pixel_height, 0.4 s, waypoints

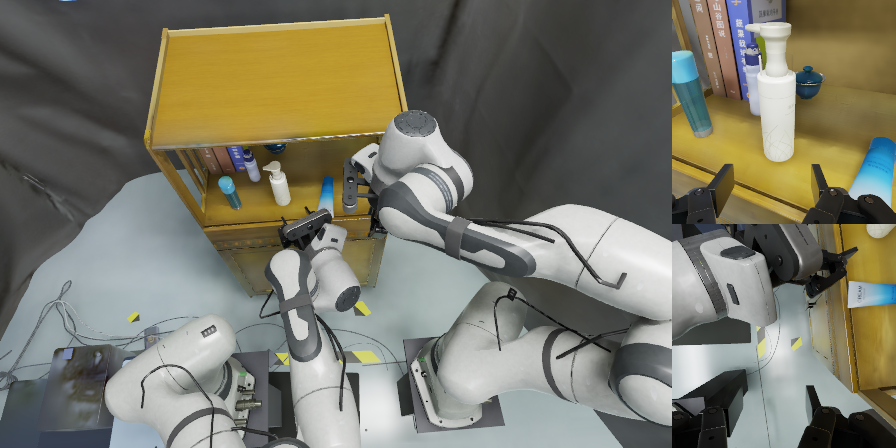R 74 859 441, -15 99 -1, 5 2 100, 56. L -131 999 541, -41 38 83, 90 0 44, 68. Camera 1081, -1 89 46, 100 2 0

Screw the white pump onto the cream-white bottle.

done
